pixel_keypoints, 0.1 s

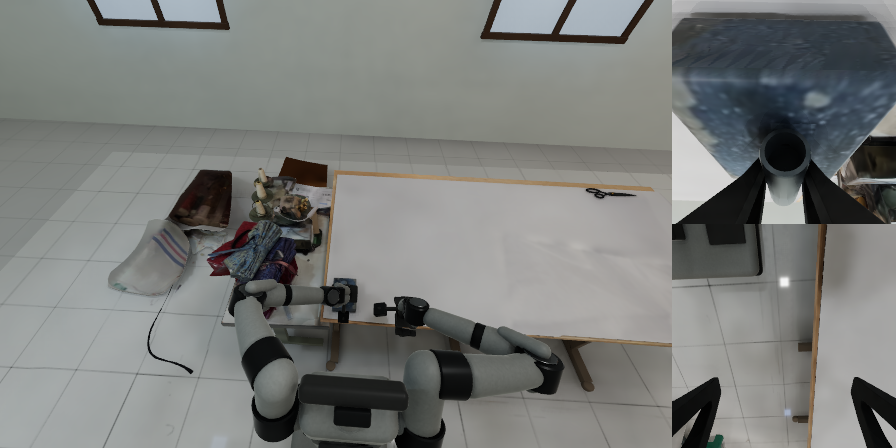R 238 356 1017, 1 65 76, 10 -76 65, 89. L 33 284 1175, 1 17 99, -100 -5 2, 23. Camera 1250, 1 -65 -76

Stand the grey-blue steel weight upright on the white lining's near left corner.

L510606503508603503512603503
